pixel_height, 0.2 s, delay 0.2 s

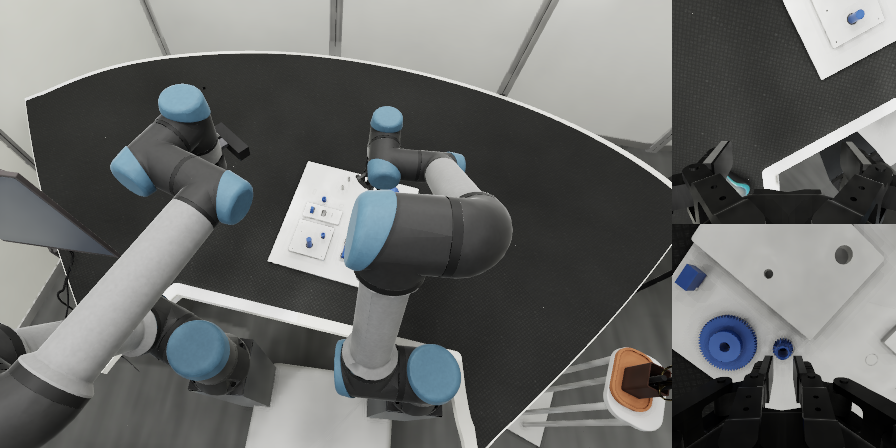R 140 980 656, 0 100 0, -91 0 -40, 18. L -252 766 476, -2 100 -3, 71 0 -71, 85. Camera 1061, 2 88 47, 100 -2 0

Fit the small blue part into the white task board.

R375187075500501500507 L220198295
